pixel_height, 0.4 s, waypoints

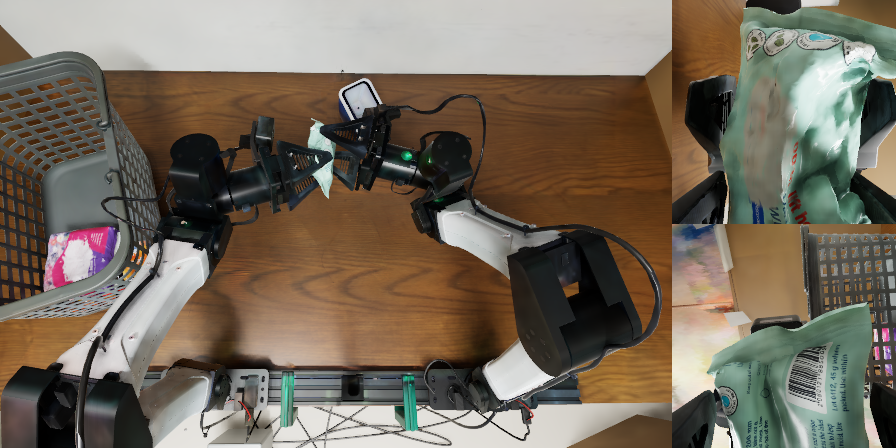R -9 510 312, -97 -10 21, -12 99 -6, 73. L -17 509 272, 92 13 36, 14 -99 2, 57. Camera 789, 1 94 33, 100 -1 0

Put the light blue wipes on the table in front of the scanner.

R326146278500500500488 L321168279500500500495
